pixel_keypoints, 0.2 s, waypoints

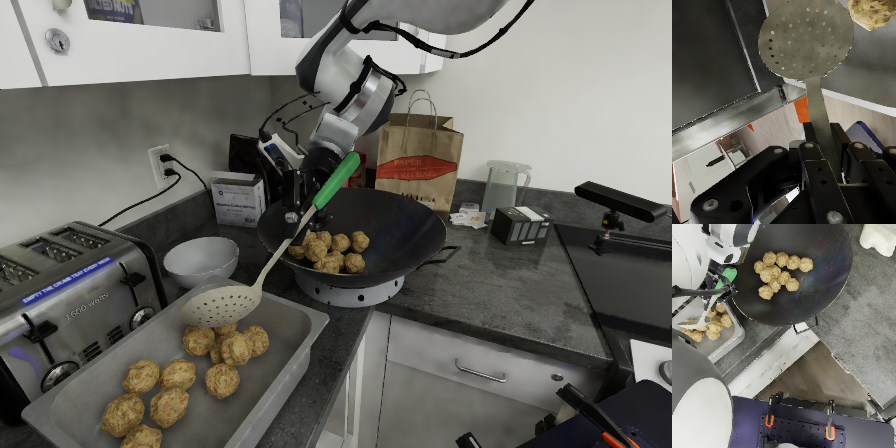R -67 18 513, -28 80 -53, 44 60 67, 17. Camera 492, 1 -89 -46

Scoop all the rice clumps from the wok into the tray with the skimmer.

R513392468488477514493486495
